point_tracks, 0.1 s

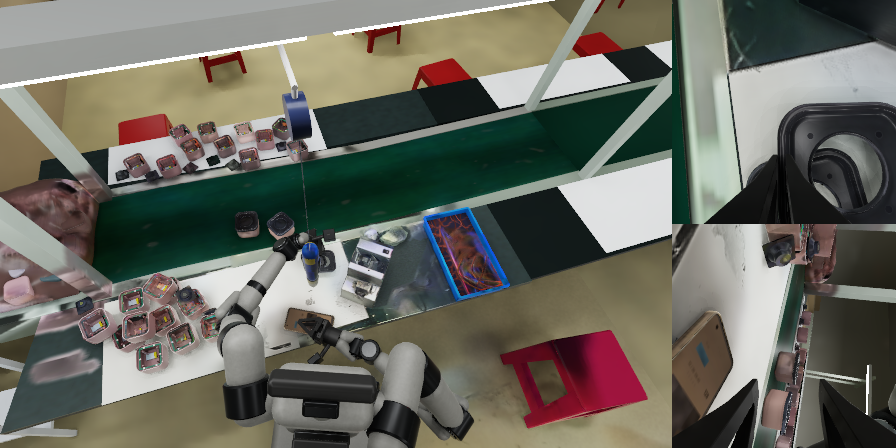R -108 328 1215, -90 -26 36, -18 -52 -83, 39. L -51 98 1407, 51 32 80, 14 89 -44, 5. Camera 1304, 2 -51 -86
0: (335.8, 337.7, 1.172)
1: (305.2, 326.7, 1.240)
2: (300.6, 321.3, 1.191)
10: (304.1, 241.1, 1.311)
11: (322.9, 253.0, 1.402)
12: (322.0, 246.9, 1.413)

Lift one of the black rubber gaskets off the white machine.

0: (335.8, 337.7, 1.172)
1: (305.3, 326.7, 1.240)
2: (300.7, 321.2, 1.190)
10: (304.7, 239.9, 1.308)
11: (323.5, 251.7, 1.398)
12: (322.9, 246.8, 1.407)
